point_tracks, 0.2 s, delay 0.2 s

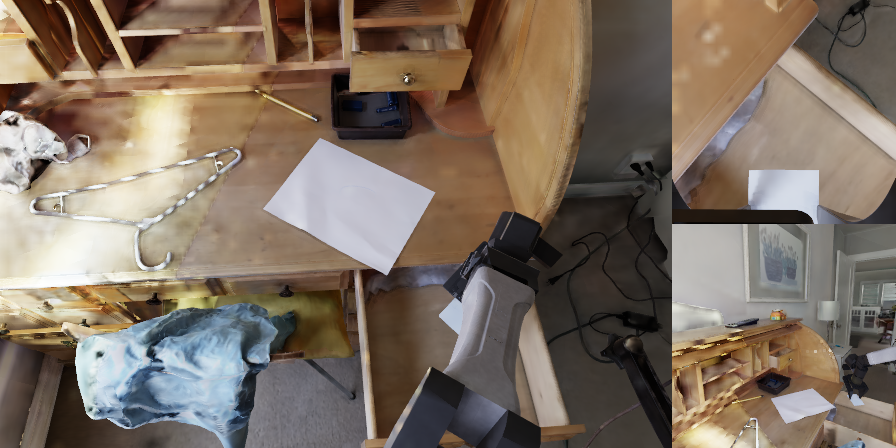R 235 145 751, 29 20 93, 68 64 -35, 55. Camera 912, 0 -49 -87
0: (470.3, 305.0, 0.639)
1: (453.7, 291.9, 0.764)
2: (487.9, 322.5, 0.737)

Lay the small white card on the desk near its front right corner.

0: (476.8, 303.1, 0.611)
1: (454.1, 287.0, 0.736)
2: (492.5, 309.9, 0.716)
